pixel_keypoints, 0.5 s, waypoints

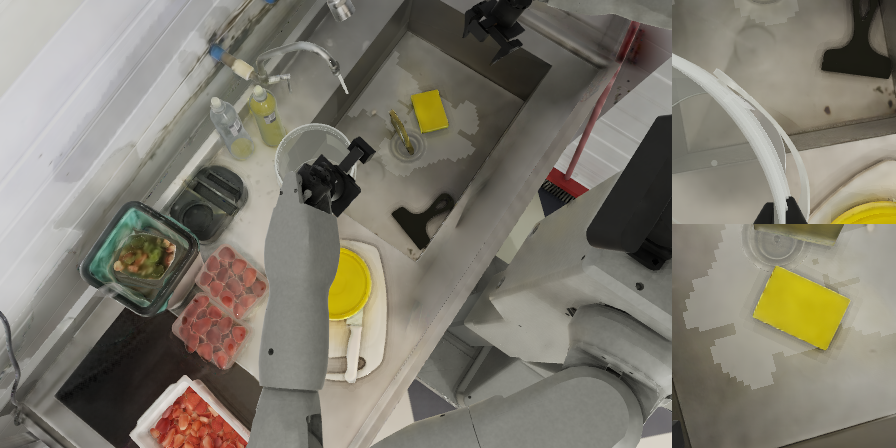R 337 -413 1325, -32 46 83, -63 -76 17, 89. L 14 -79 1134, 30 -9 95, 70 69 -15, 5. Camera 1499, 0 -21 -98

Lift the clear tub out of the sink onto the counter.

R673176499659261499628211499 L438509502463501503456492502
